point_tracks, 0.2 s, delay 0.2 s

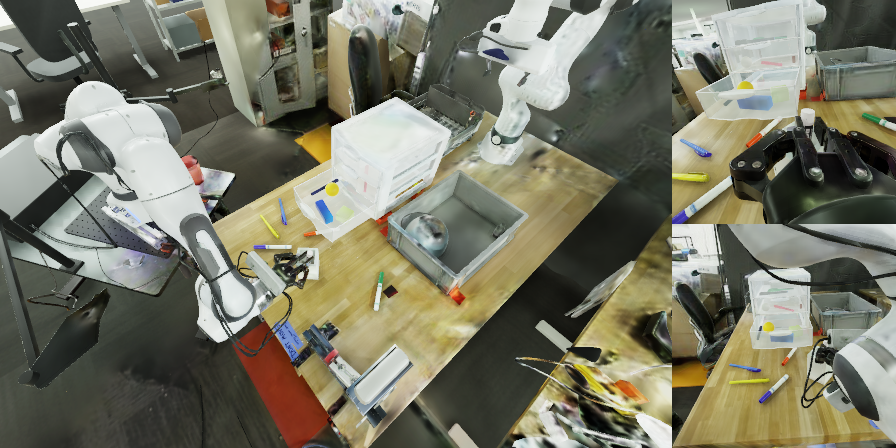R -91 105 920, 68 -49 55, 70 65 -29, 17. Camera 924, 0 -59 -81
0: (277.1, 280.0, 0.854)
1: (303.2, 253.3, 0.925)
2: (311.1, 261.3, 0.915)

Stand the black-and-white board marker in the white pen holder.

0: (277.3, 280.1, 0.853)
1: (301.4, 251.6, 0.928)
2: (313.0, 263.2, 0.913)
